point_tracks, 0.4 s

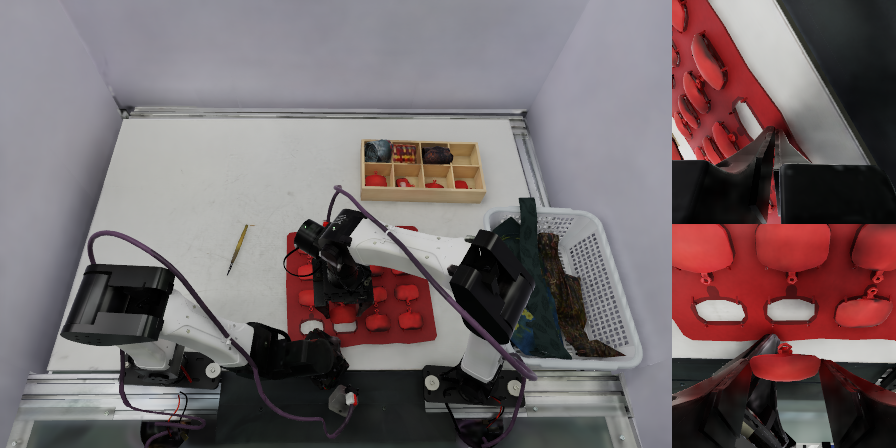R 14 175 903, -1 52 86, 100 -6 4, 53. L -1 251 928, 65 16 75, -51 82 27, 0. Camera 944, 1 -51 -86
0: (344.1, 286.5, 0.800)
1: (324.9, 311.0, 0.901)
2: (360.5, 308.6, 0.905)
10: (294.4, 346.5, 0.839)
11: (333.1, 347.3, 0.931)
12: (337.9, 340.2, 0.926)

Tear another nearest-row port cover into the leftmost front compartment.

0: (346.0, 280.7, 0.802)
1: (329.4, 304.4, 0.905)
2: (358.6, 302.5, 0.908)
10: (288.5, 348.7, 0.849)
11: (322.7, 351.0, 0.947)
12: (328.0, 344.1, 0.942)
